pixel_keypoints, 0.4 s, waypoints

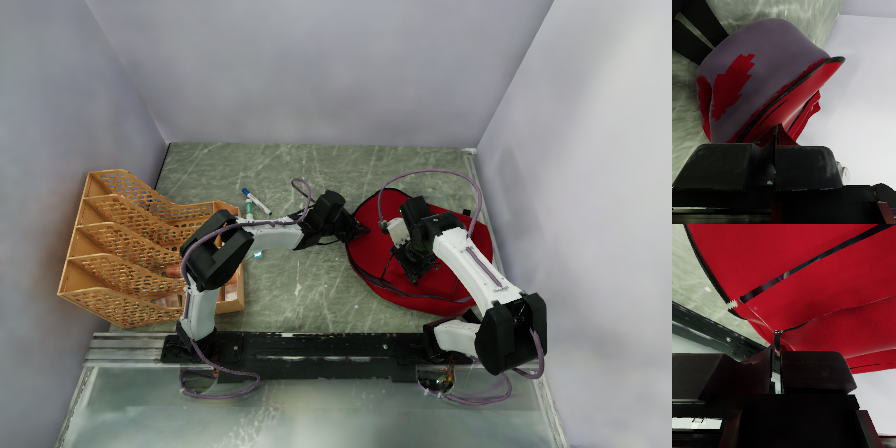R 206 140 918, -12 43 89, 78 -51 36, 8. L 88 15 1012, 65 -11 75, 48 -71 -52, 0. Camera 960, 3 -52 -85

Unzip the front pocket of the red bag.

R592549487571571492577566489 L501521517527513521523519520
